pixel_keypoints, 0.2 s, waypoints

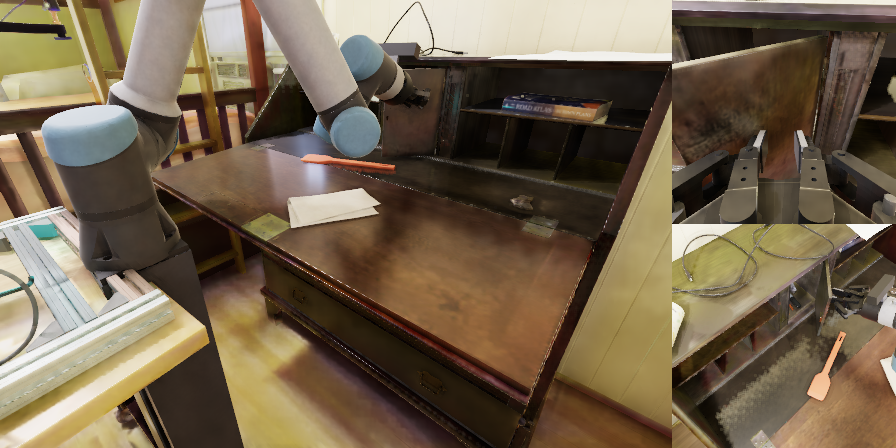R 194 -305 820, 54 -3 84, 81 26 -52, 25. Camera 272, -1 -88 -48

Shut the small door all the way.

R547296550563317537578320535
